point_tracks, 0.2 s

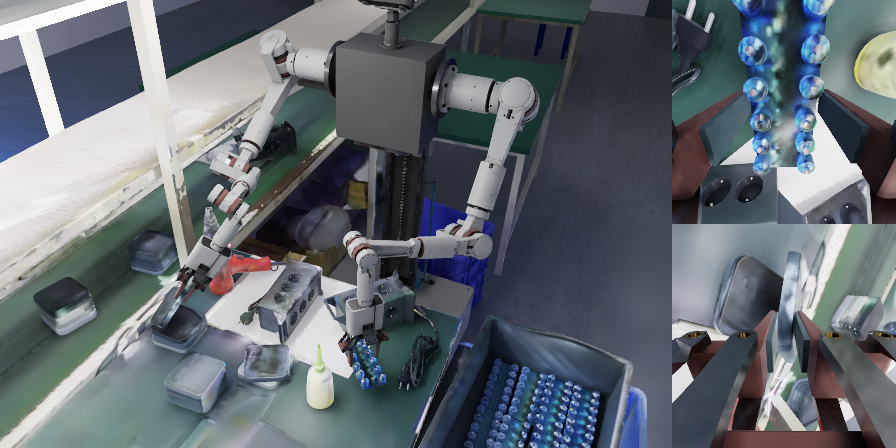R -407 187 1531, -57 69 46, -82 -46 -34, 14. L 68 339 1455, 0 83 56, -94 19 -28, 60. Camera 1166, 0 -83 -56
0: (203.6, 264.9, 1.476)
1: (188.5, 297.1, 1.536)
2: (176.7, 291.8, 1.525)
10: (364.3, 323.7, 1.388)
11: (348.1, 362.5, 1.444)
12: (377.5, 354.4, 1.467)

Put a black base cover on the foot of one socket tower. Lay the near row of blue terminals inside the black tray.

0: (202.1, 262.9, 1.472)
1: (184.5, 294.1, 1.530)
2: (177.6, 291.0, 1.523)
10: (364.3, 323.7, 1.388)
11: (350.4, 361.8, 1.446)
12: (375.2, 355.0, 1.465)
